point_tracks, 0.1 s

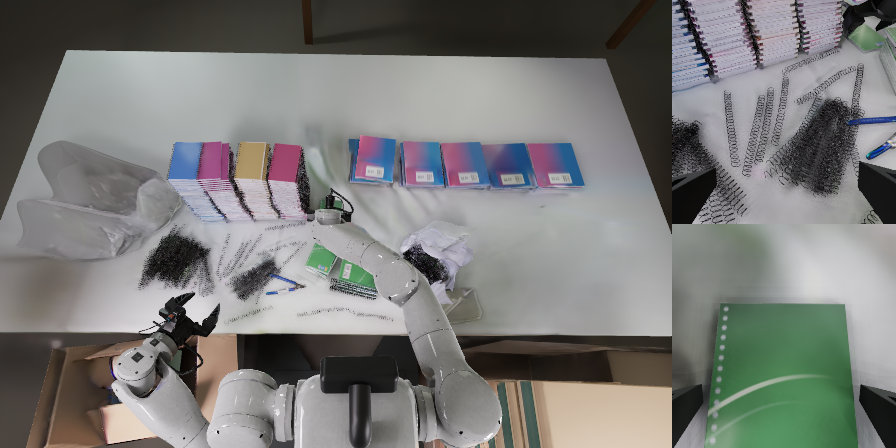R -22 -30 1337, 2 -18 98, 100 7 -1, 90. L -380 224 1063, 31 -47 83, 92 37 -13, 90. Camera 1235, 2 -39 -92
0: (328.7, 221.4, 1.219)
1: (314.9, 214.7, 1.337)
2: (345.0, 216.7, 1.336)
10: (177.0, 330.9, 0.963)
11: (221.3, 309.0, 1.055)
12: (188.2, 294.1, 1.070)

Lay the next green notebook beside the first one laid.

0: (328.6, 221.0, 1.211)
1: (314.7, 214.4, 1.330)
2: (345.0, 216.3, 1.329)
